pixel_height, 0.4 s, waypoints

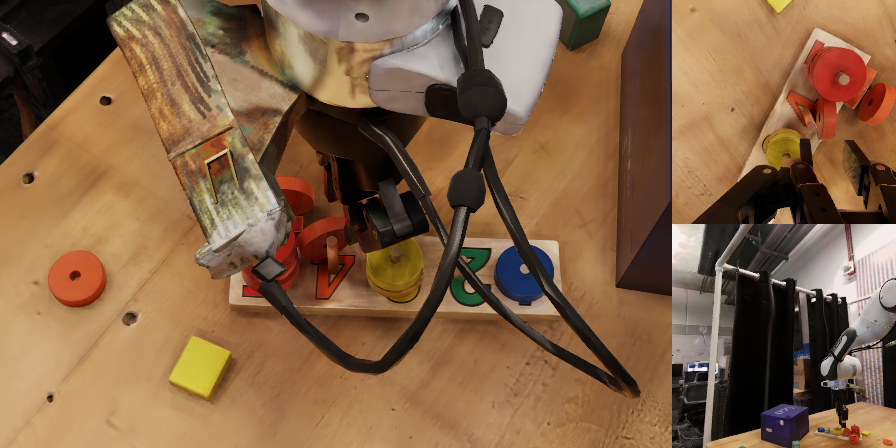R 8 514 273, 0 100 0, -39 0 92, 24. Camera 581, 0 89 45, 100 0 0

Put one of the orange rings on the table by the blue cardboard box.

R351216049500499500499
